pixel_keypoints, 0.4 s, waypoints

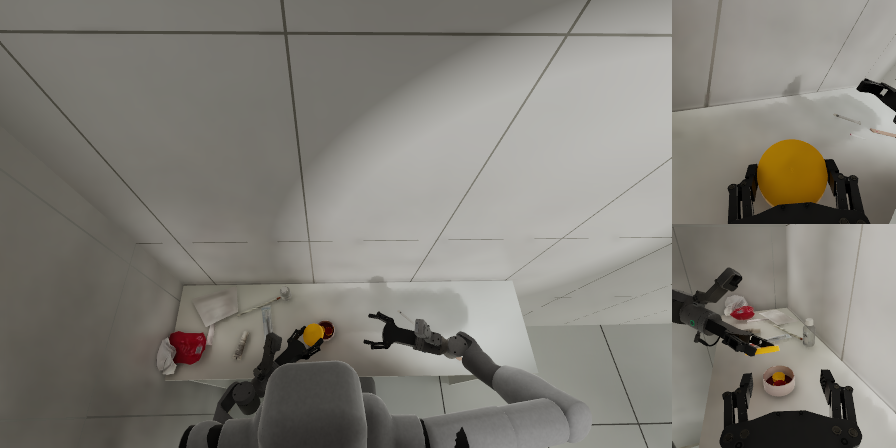R 102 319 1036, -98 -20 9, 22 -85 47, 71. L -77 354 1083, 67 -51 54, 73 30 -62, 69. Camera 1192, 2 -48 -88

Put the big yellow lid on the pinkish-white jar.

R572669500531681498536632502 L450713500486681514470662494
